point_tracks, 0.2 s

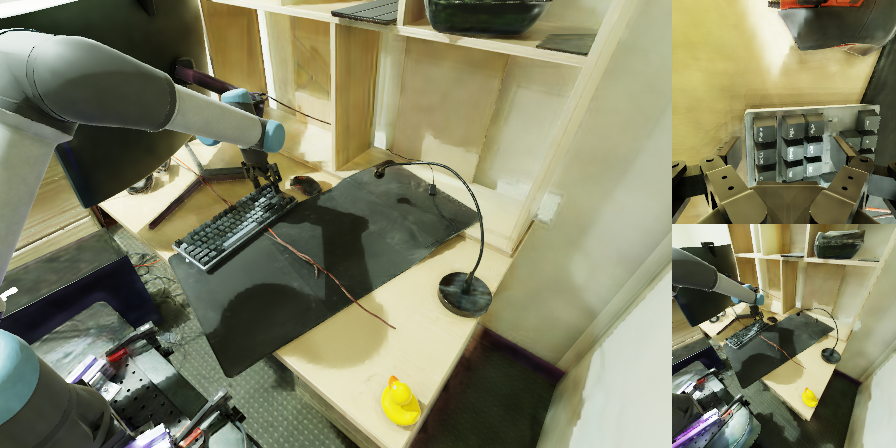R -215 -105 1094, 19 82 54, 79 20 -58, 77. Camera 668, 0 -76 -65
0: (255.4, 155.0, 1.030)
1: (257.1, 188.4, 1.122)
2: (278.1, 192.7, 1.066)

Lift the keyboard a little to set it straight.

0: (255.6, 156.8, 1.033)
1: (257.3, 190.0, 1.125)
2: (278.3, 194.4, 1.069)
